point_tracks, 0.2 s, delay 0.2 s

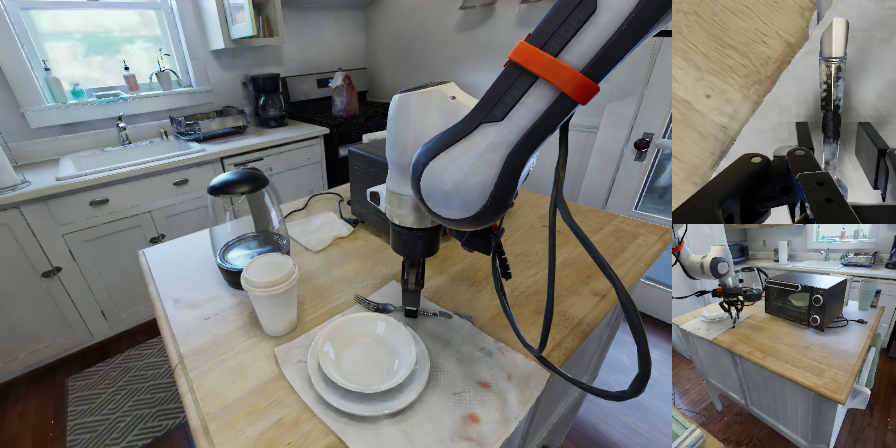R 130 137 555, 8 89 46, -26 46 -85, 32. Camera 407, -7 -88 -46
0: (414.9, 243.9, 0.501)
1: (413.4, 294.6, 0.577)
2: (411.5, 314.9, 0.534)

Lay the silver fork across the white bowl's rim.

0: (414.2, 243.5, 0.501)
1: (412.1, 300.1, 0.564)
2: (411.3, 308.0, 0.547)
